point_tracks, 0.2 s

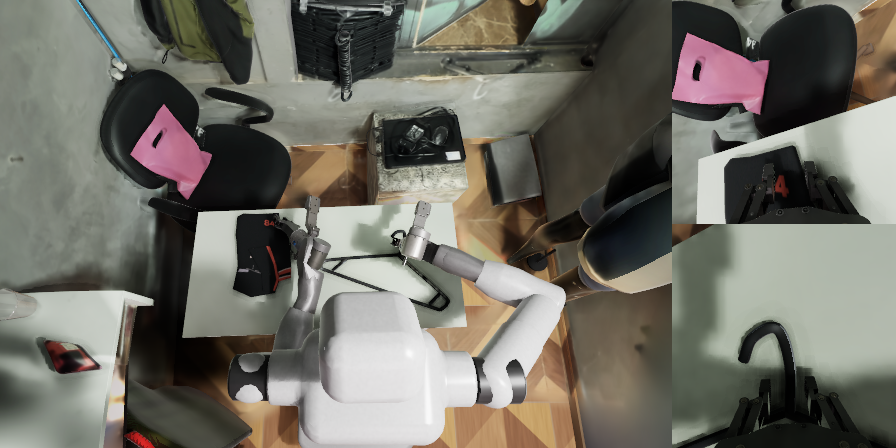R 218 72 1305, 3 8 100, 94 33 -5, 32. L -186 -17 1332, -50 -41 76, 74 26 62, 29. Camera 1277, -2 -34 -94
0: (408.1, 245.1, 1.186)
1: (395.1, 243.4, 1.307)
2: (410.2, 248.6, 1.304)
10: (295.7, 234.2, 1.241)
11: (286.4, 220.9, 1.348)
12: (274.2, 217.0, 1.317)

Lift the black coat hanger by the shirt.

0: (408.4, 244.9, 1.194)
1: (395.5, 243.3, 1.315)
2: (410.6, 248.5, 1.312)
10: (294.8, 233.3, 1.244)
11: (285.2, 220.6, 1.351)
12: (273.2, 217.0, 1.321)
